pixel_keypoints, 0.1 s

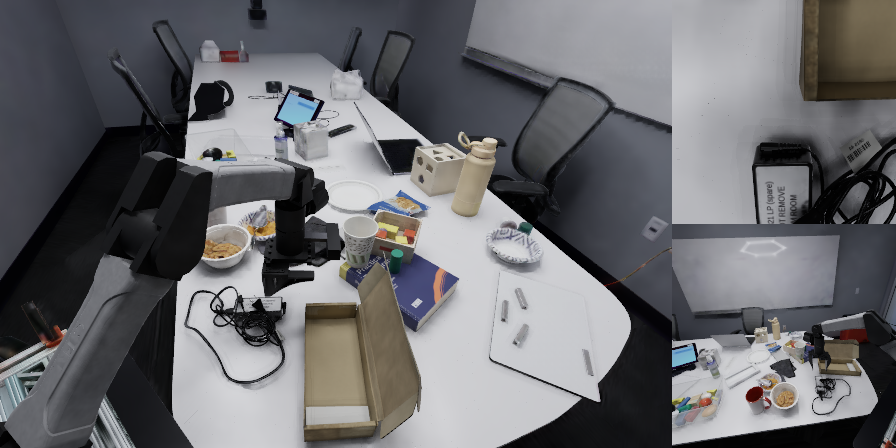R -143 119 709, -8 83 56, 6 56 -82, 73. Camera 632, 4 -80 -59

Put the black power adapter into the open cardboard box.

R440533534446575530444620534
